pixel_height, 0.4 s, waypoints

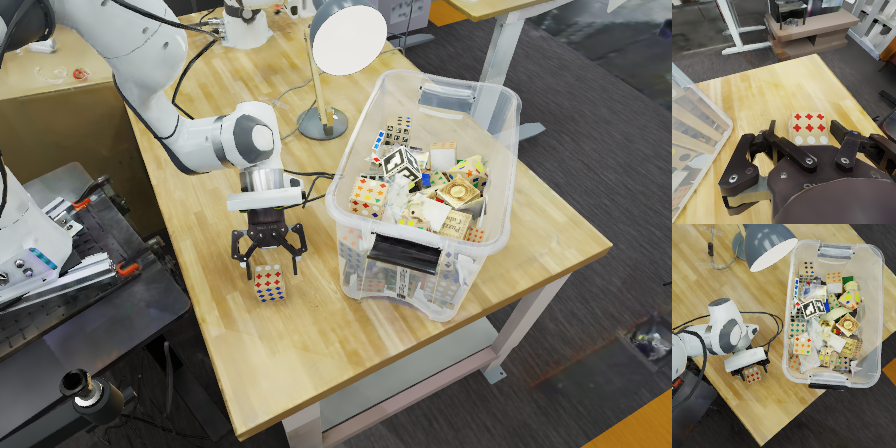R -130 775 488, 10 68 -73, -99 2 -12, 88. Camera 831, 0 78 63, 100 0 0

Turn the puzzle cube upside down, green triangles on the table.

R265271079545497508500
